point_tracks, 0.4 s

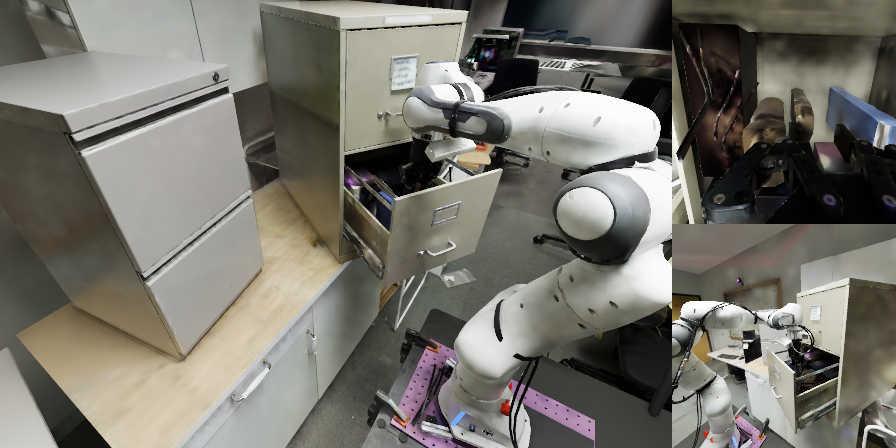R 239 -98 957, -1 80 60, -90 26 -36, 44. Camera 839, 0 -80 -60
0: (424.1, 152.7, 0.885)
1: (425.8, 188.3, 0.968)
2: (408.4, 193.2, 0.945)

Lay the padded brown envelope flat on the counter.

0: (422.0, 172.4, 0.915)
1: (422.9, 204.0, 1.003)
2: (406.1, 209.4, 0.980)
